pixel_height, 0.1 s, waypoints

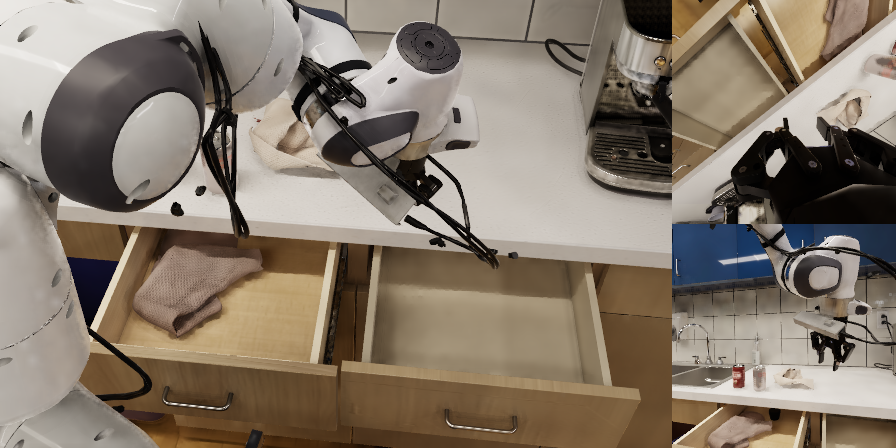R 78 718 811, -5 92 40, -74 -30 60, 50. Camera 1062, 0 70 71, 100 0 0

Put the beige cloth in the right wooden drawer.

R366159351492481493499
